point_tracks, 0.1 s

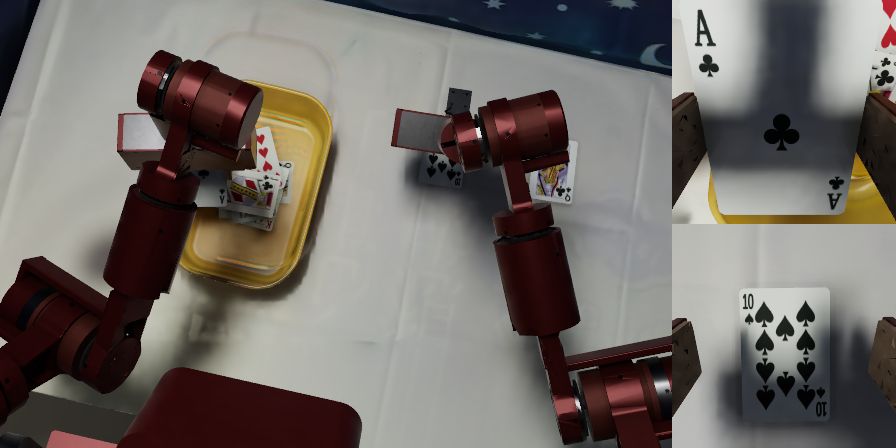R 142 -113 1202, 6 -12 99, 99 16 -4, 65. L -160 -67 1152, 0 22 98, 100 -1 0, 56. Camera 1208, 0 -23 -97
0: (455.9, 136.7, 1.083)
1: (416.2, 128.4, 1.203)
2: (483.1, 138.9, 1.200)
10: (187.4, 137.5, 1.035)
11: (234.1, 168.0, 1.152)
12: (171.2, 168.6, 1.152)

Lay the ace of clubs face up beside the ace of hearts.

0: (455.9, 136.7, 1.083)
1: (416.6, 128.5, 1.203)
2: (482.6, 138.9, 1.200)
10: (140.6, 145.7, 1.031)
11: (189.7, 180.3, 1.147)
12: (131.5, 173.0, 1.149)
